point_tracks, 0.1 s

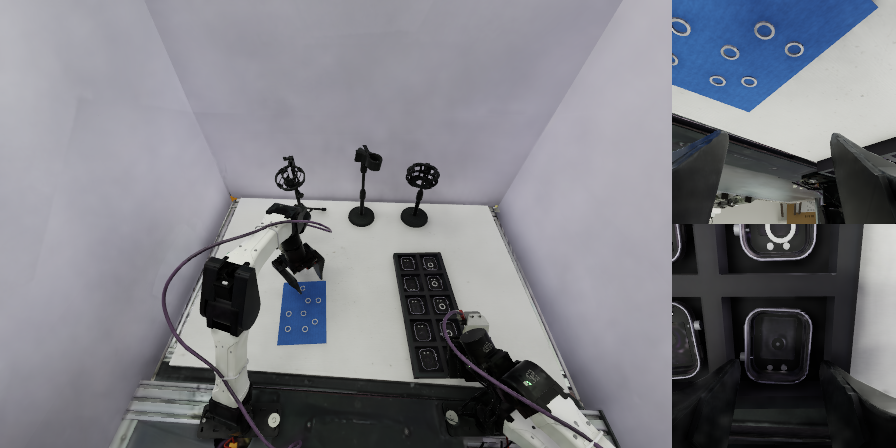R 335 375 723, 3 16 99, 100 -2 -2, 53. L -84 177 815, 12 75 65, 78 -48 41, 70. Camera 832, -3 -66 -75
0: (482.8, 381.4, 0.604)
1: (446.3, 362.5, 0.724)
2: (473.5, 362.4, 0.722)
10: (300.5, 255.4, 0.737)
11: (320.3, 273.8, 0.833)
12: (296.2, 290.5, 0.796)

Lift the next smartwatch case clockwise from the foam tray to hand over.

0: (482.2, 381.8, 0.608)
1: (446.8, 362.1, 0.727)
2: (472.0, 362.0, 0.726)
10: (300.5, 255.5, 0.737)
11: (320.4, 273.8, 0.833)
12: (296.1, 290.7, 0.796)
